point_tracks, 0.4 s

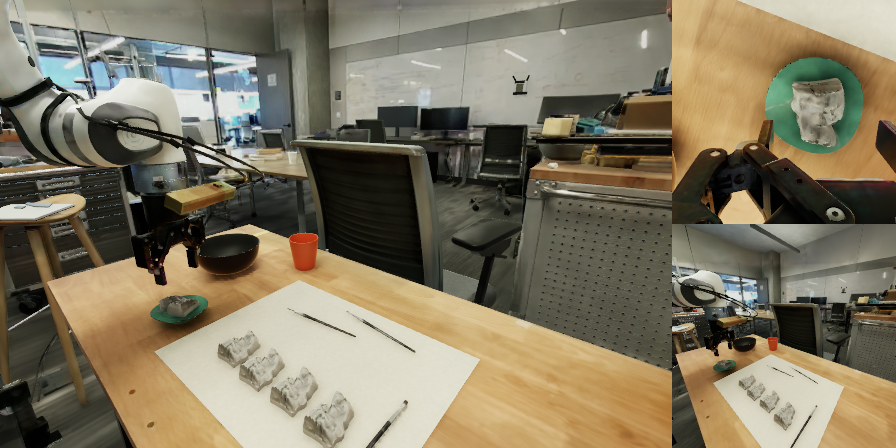R -309 97 651, 2 95 31, -37 30 -88, 72. Camera 387, -2 -95 -31
0: (167.6, 215.0, 0.614)
1: (195.7, 264.2, 0.692)
2: (158.5, 284.5, 0.611)

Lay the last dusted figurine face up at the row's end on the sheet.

0: (169.4, 233.4, 0.622)
1: (196.7, 280.2, 0.699)
2: (160.8, 302.1, 0.618)
